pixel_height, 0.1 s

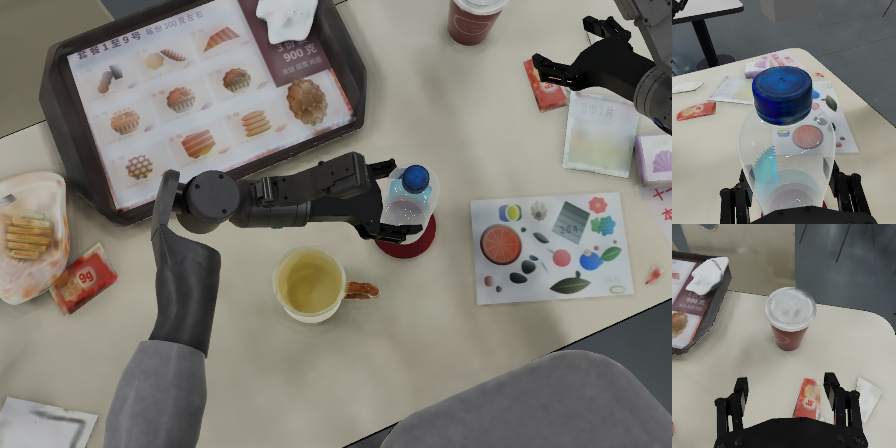R 275 919 463, -48 58 66, 80 -2 60, 72. L 91 1013 294, 93 34 11, 12 0 -99, 65. Camera 1134, 0 97 25, 100 0 0

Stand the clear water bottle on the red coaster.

L410202116500501499460
